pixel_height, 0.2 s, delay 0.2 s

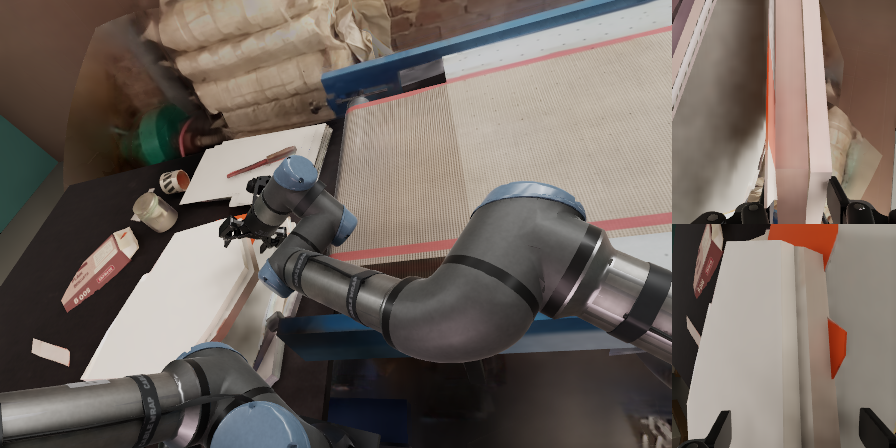R -494 666 574, -77 63 4, 63 76 14, 88. L -597 687 285, -27 13 95, -24 -97 6, 40. Camera 899, -27 73 63, 94 35 0

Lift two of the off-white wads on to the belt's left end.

R242250224500500500500 L187374212500500500490
